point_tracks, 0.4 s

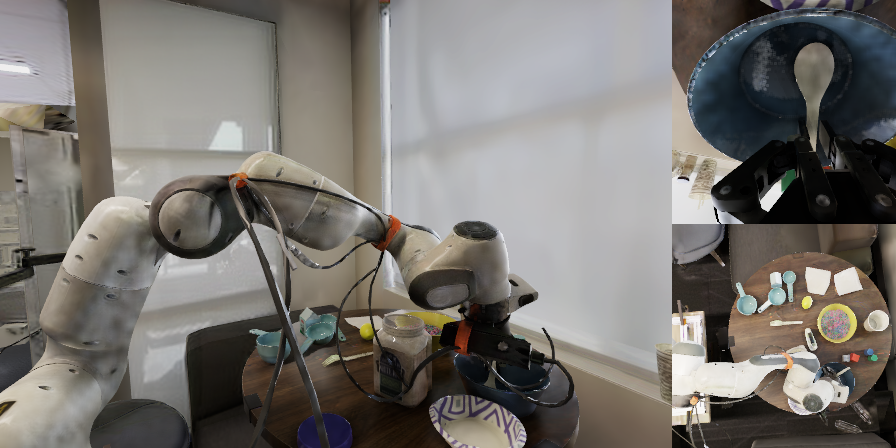R 332 299 691, 30 84 44, -80 -3 60, 19. Camera 409, -2 -100 -7
0: (487.9, 325.2, 0.638)
1: (503.6, 368.2, 0.680)
2: (483.6, 362.8, 0.703)

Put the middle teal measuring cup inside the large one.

0: (485.1, 318.2, 0.634)
1: (504.2, 362.9, 0.671)
2: (478.6, 356.2, 0.701)
